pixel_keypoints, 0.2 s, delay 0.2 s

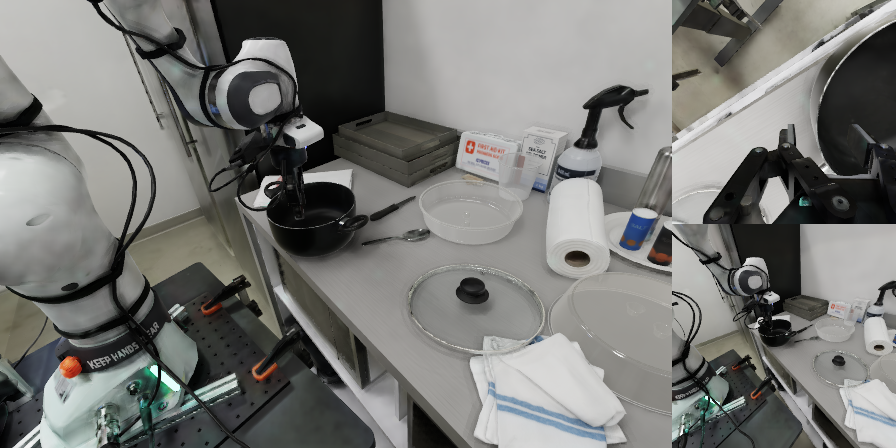R -81 -35 757, 12 83 55, -2 -55 83, 50. Camera 540, -12 -83 -55

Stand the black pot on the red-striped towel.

R460415523468498522470474521
